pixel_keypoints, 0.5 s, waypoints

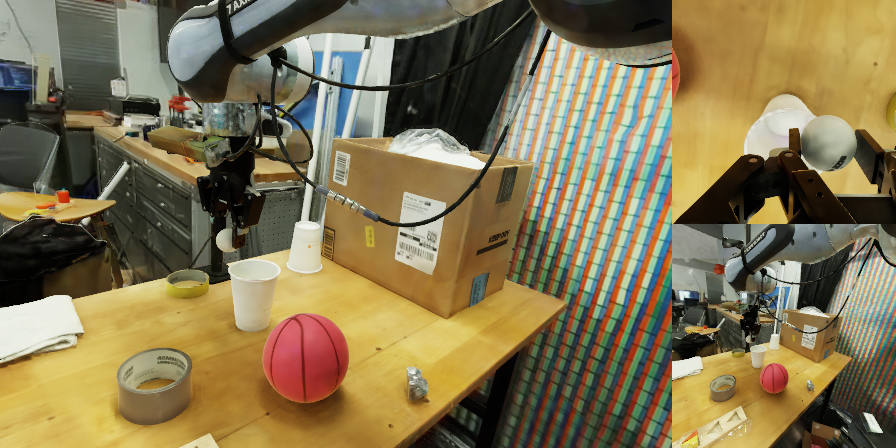R -177 22 668, -11 94 32, -80 -27 54, 40. Camera 407, 10 -95 -30

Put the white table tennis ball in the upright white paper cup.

R417415520426528518404514513
